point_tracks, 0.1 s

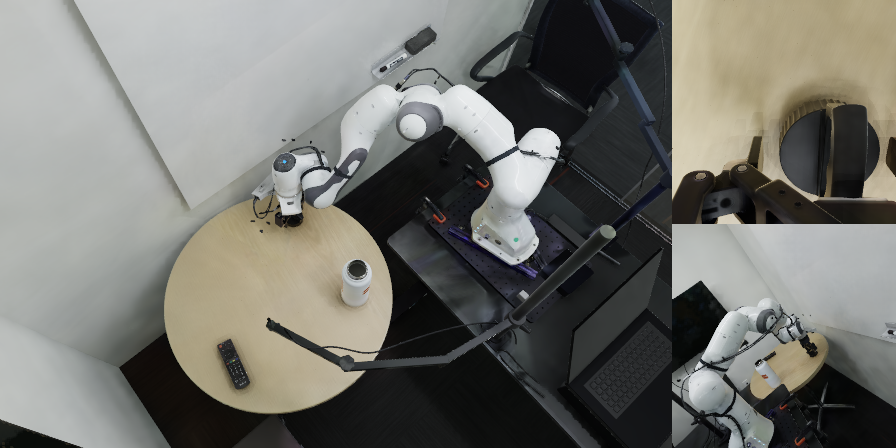R -156 -24 1776, -1 46 89, 59 -71 37, 87. Camera 1582, 0 -46 -89
0: (290.3, 200.5, 1.670)
1: (283.4, 227.9, 1.756)
2: (302.0, 206.9, 1.796)

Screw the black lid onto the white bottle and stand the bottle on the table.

0: (290.9, 200.1, 1.669)
1: (284.3, 227.5, 1.755)
2: (302.9, 206.6, 1.795)
